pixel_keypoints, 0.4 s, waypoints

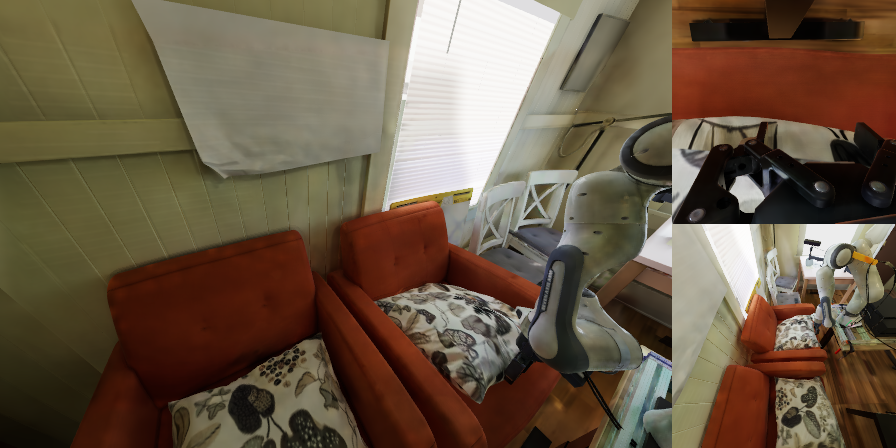R 553 464 651, -4 90 43, -88 17 -44, 88. Camera 548, 3 -86 -52

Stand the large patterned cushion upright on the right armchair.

R691669495681692507662719501
